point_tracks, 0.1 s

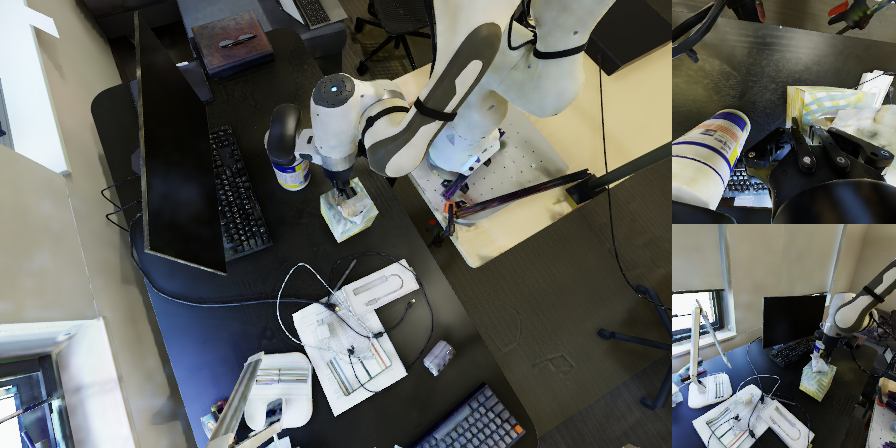R 9 -86 787, 4 38 93, 50 79 -34, 18. Camera 873, 2 -29 -96
0: (337.9, 167.2, 0.676)
1: (335.8, 186.7, 0.793)
2: (342.9, 197.3, 0.780)

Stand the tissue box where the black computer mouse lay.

0: (340.0, 164.0, 0.666)
1: (337.5, 184.4, 0.783)
2: (344.6, 195.0, 0.770)
